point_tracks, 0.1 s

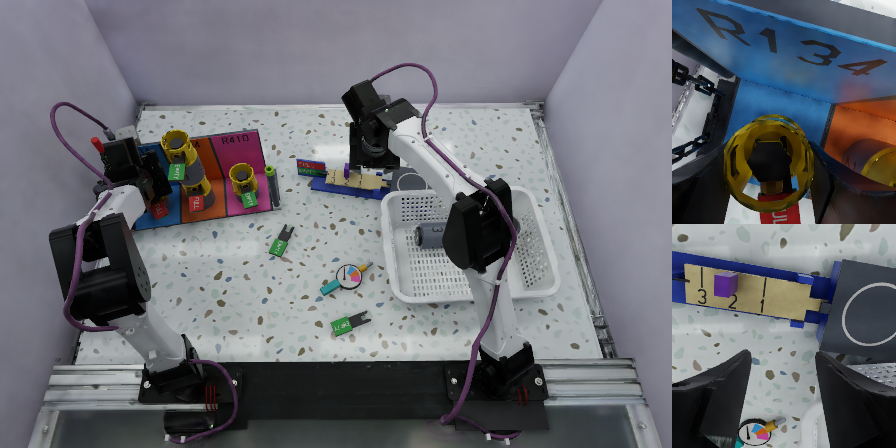R 83 -129 1035, 3 3 100, 100 1 -3, 51. L -436 -81 1055, -31 -25 92, 91 -37 21, 56. Camera 967, 0 -49 -87
0: (375.6, 158.2, 0.915)
1: (357.0, 167.4, 1.036)
2: (388.2, 167.6, 1.034)
10: (144.6, 199.5, 0.945)
11: (164.4, 183.7, 1.063)
12: (132.0, 195.1, 1.047)

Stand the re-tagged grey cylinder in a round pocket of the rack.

0: (397.4, 156.0, 0.895)
1: (373.7, 167.3, 1.016)
2: (408.7, 164.2, 1.014)
10: (144.2, 199.3, 0.950)
11: (161.0, 185.4, 1.067)
12: (134.5, 194.9, 1.053)
